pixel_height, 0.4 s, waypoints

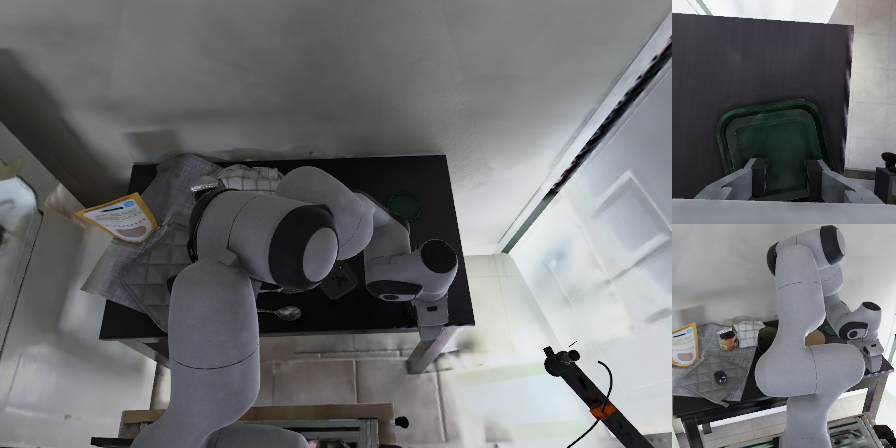R 195 1088 345, 2 100 -1, 9 -1 -100, 31. Camera 1105, 0 89 46, 100 0 0

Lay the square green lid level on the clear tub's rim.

R416315018500507502499
